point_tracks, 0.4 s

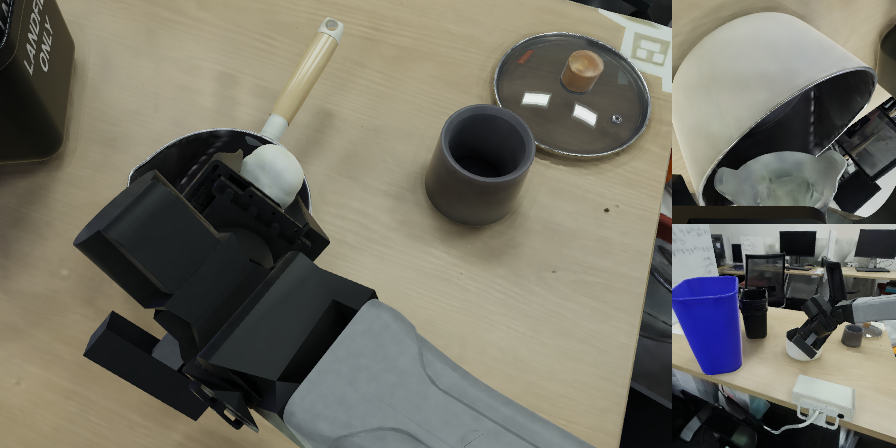R -57 -34 515, -15 -34 93, -74 -58 -34, 55. Camera 559, 1 -46 -89
0: (274.9, 234.7, 0.404)
1: (300.7, 208.9, 0.528)
2: (229.0, 153.5, 0.503)

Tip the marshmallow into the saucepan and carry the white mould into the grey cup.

0: (274.8, 236.9, 0.405)
1: (300.2, 209.9, 0.528)
2: (233.6, 154.2, 0.504)
